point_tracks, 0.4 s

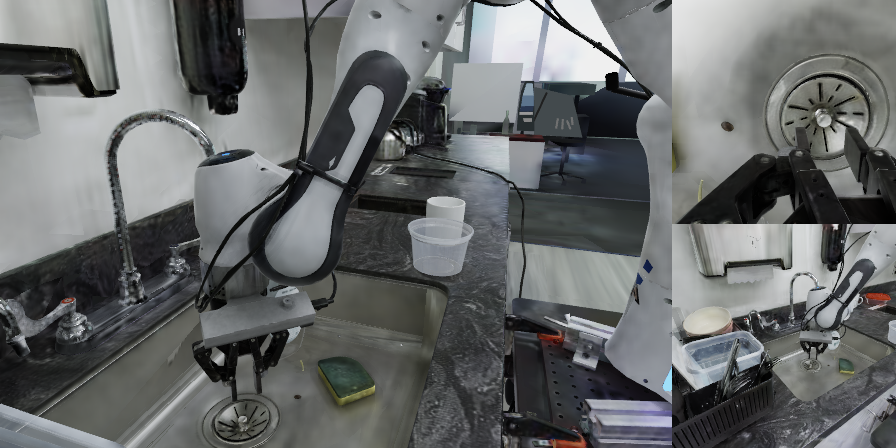R -134 241 642, 0 94 34, -92 13 -38, 28. Camera 487, 0 -94 -33
0: (239.0, 316.3, 0.601)
1: (261.0, 382.7, 0.650)
2: (228.9, 391.6, 0.633)

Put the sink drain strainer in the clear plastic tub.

0: (234.4, 323.0, 0.603)
1: (256.8, 388.8, 0.652)
2: (224.6, 398.1, 0.634)
